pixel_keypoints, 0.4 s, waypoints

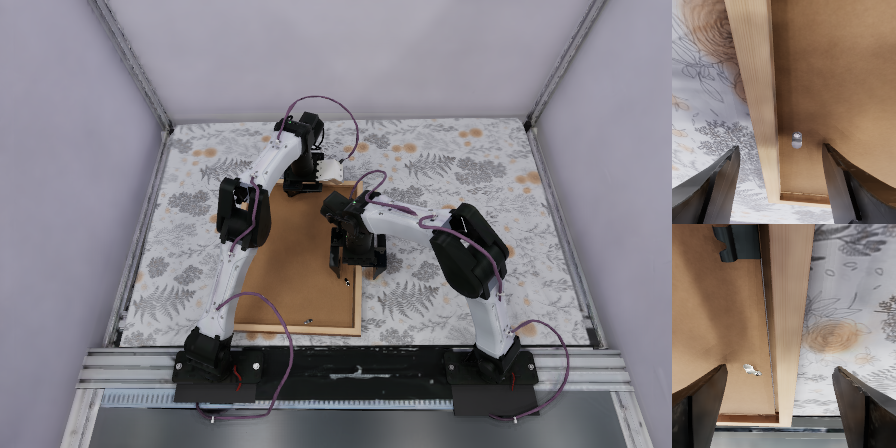R 52 120 1000, 1 49 87, 100 3 -3, 82. L -119 -115 1137, 4 39 92, -4 92 -39, 64. Camera 959, -2 -49 -87

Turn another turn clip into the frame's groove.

R524545507501574506544577505 L452406505457460505460418506
